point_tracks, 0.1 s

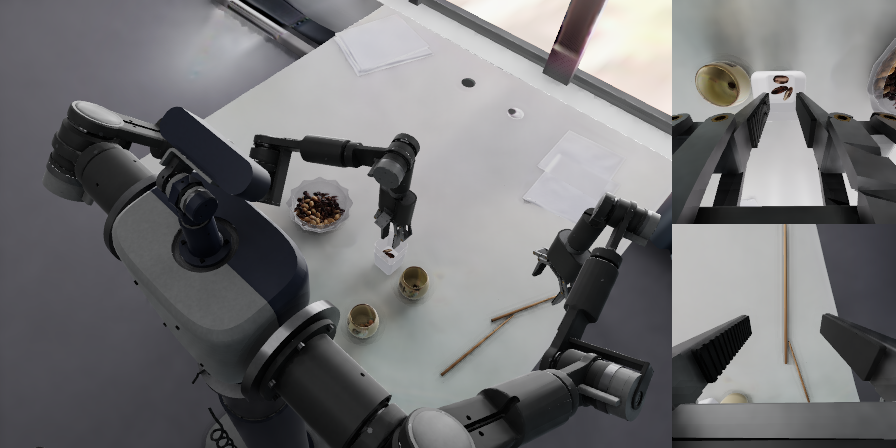R 504 155 1293, 0 56 83, 36 77 -52, 74. L 136 36 1340, 0 57 82, -68 -60 41, 30. Camera 1240, 0 -57 -82
0: (563.5, 263.5, 1.194)
1: (534.9, 272.4, 1.317)
2: (557.0, 305.0, 1.269)
10: (395.2, 210.2, 1.241)
11: (383.4, 232.3, 1.350)
12: (398.1, 244.8, 1.329)

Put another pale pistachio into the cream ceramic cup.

0: (563.5, 263.4, 1.193)
1: (534.8, 272.1, 1.318)
2: (557.1, 305.1, 1.268)
10: (396.6, 204.5, 1.226)
11: (384.5, 227.6, 1.335)
12: (400.3, 240.5, 1.313)
